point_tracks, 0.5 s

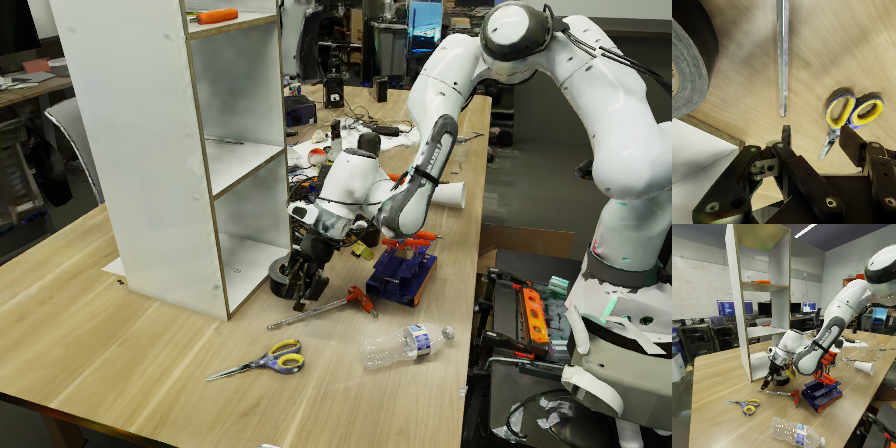R -90 164 1007, -40 89 21, 45 39 -81, 48. Camera 726, 0 -87 -50
0: (316.0, 251.3, 0.983)
1: (288.0, 292.5, 1.035)
2: (299.9, 309.0, 0.980)

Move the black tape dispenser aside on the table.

0: (325.3, 215.6, 1.010)
1: (305.6, 255.1, 1.091)
2: (317.3, 276.2, 1.002)
